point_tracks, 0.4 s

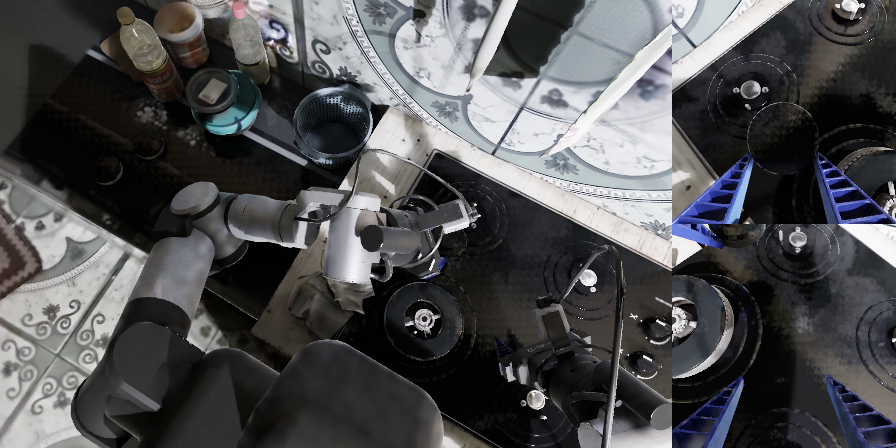R 318 187 858, -19 -29 94, 94 -32 9, 82. L 185 35 903, 62 6 78, 28 91 -29, 60. Camera 959, 0 -31 -95
0: (562.6, 371.9, 0.745)
1: (492.7, 342.2, 0.853)
2: (546.4, 322.4, 0.863)
10: (403.5, 241.0, 0.809)
11: (444.9, 264.0, 0.891)
12: (430.0, 223.4, 0.915)

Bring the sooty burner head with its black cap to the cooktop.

0: (608.7, 395.8, 0.747)
1: (534.5, 356.6, 0.853)
2: (589.6, 341.2, 0.861)
10: (461.4, 267.0, 0.832)
11: (494.7, 288.0, 0.914)
12: (484.5, 253.1, 0.934)
